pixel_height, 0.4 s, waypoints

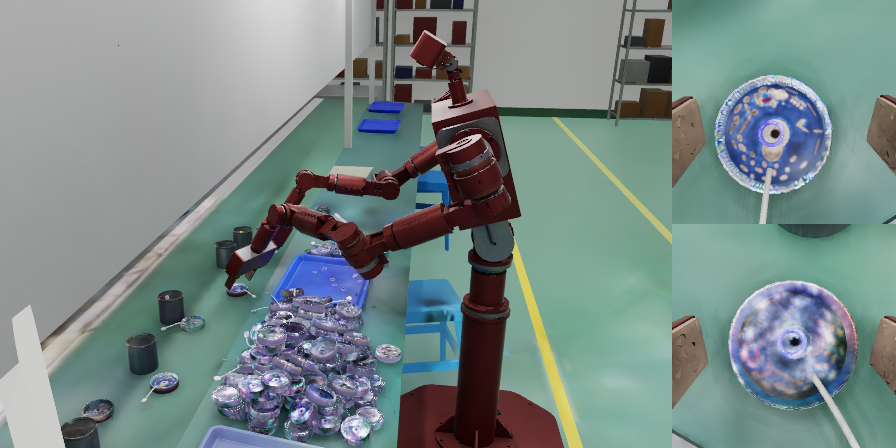R -246 815 1944, -53 83 -17, -31 0 95, 74. L -286 807 1728, -44 84 33, 60 0 80, 74. Camera 844, 0 34 94, 100 0 0

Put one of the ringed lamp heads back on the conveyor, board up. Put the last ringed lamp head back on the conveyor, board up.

R267239082500500501501 L244267087500499500499
